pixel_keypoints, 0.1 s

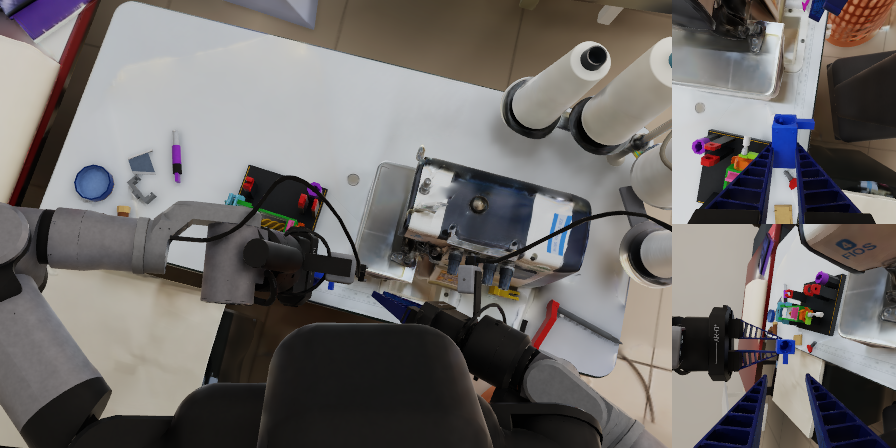R 76 115 939, -77 -44 46, 47 11 88, 40. L -30 80 983, 40 16 90, -13 98 -12, 23. Camera 1159, 0 -18 -98

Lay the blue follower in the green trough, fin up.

R610663500538606498555606502 L454563493488582494490564491
